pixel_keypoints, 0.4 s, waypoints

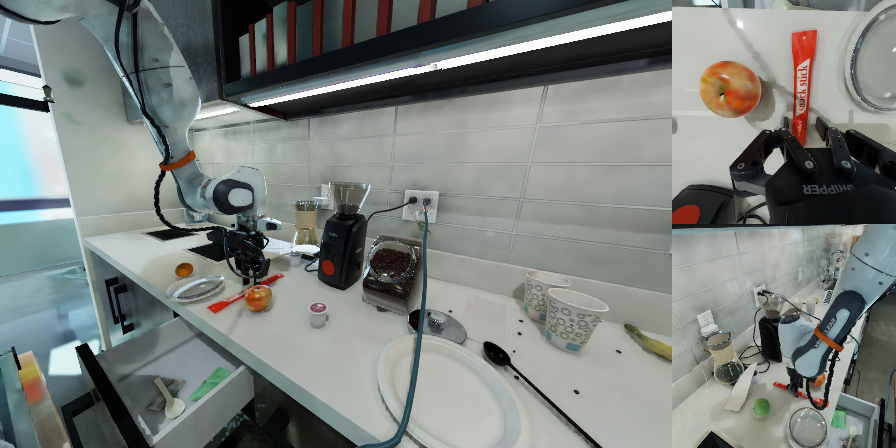R -262 185 660, -5 99 15, -87 -12 49, 48. Camera 355, 4 -98 -21

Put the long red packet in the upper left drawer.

R415538490421598495408590488
